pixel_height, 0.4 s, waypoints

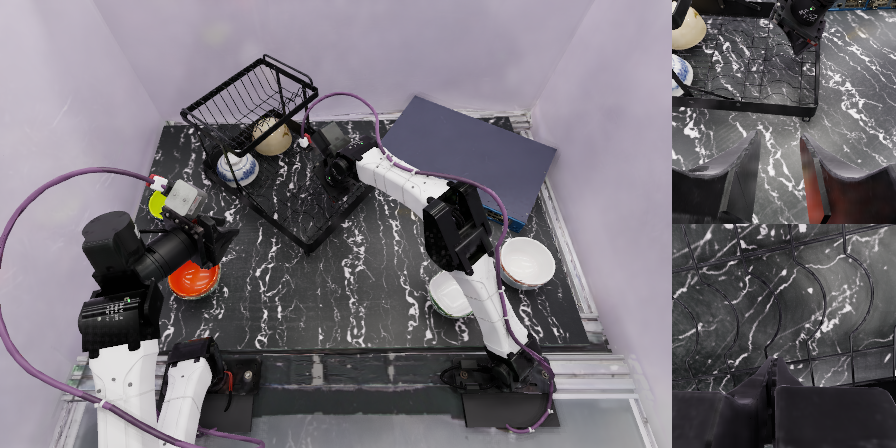R -24 790 551, -30 88 36, 78 1 63, 0. L -208 565 336, 54 27 80, 83 0 -56, 31. Camera 850, -2 86 51, 100 2 0

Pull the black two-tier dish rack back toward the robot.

R342204057498499497500 L226226285500500500499
